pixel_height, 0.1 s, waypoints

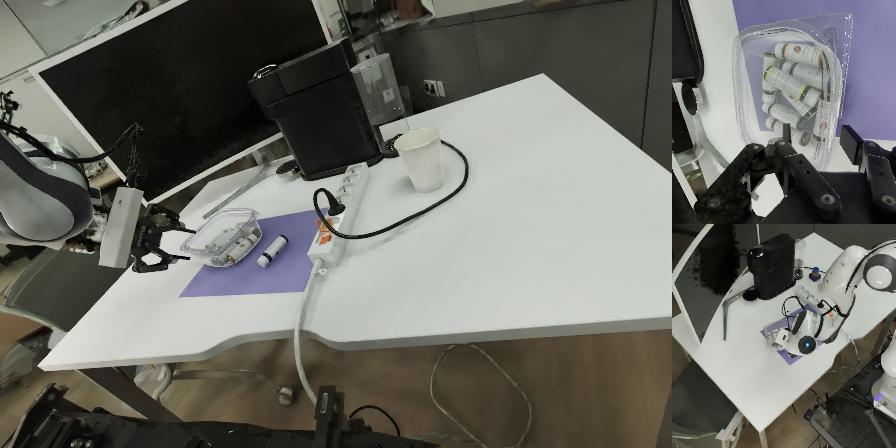R -467 282 570, 33 79 53, -42 62 -67, 54. Camera 363, -21 52 83, 93 38 0

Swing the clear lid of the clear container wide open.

R191241082500500500501
